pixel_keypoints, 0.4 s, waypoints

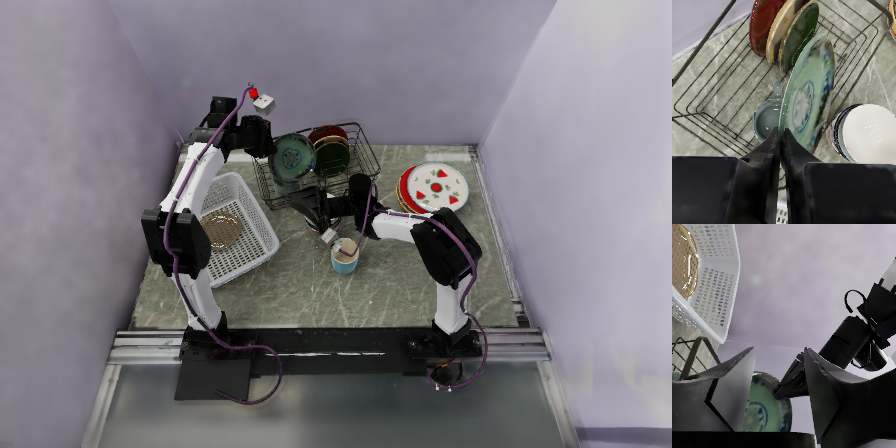R -114 -59 889, -98 16 -7, 1 -38 -92, 48. L -180 -219 956, 56 -24 79, 78 46 -42, 5. Camera 969, 1 -51 -86

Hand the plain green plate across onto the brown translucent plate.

R502457500459477504456458496 L380406439421399442417398441
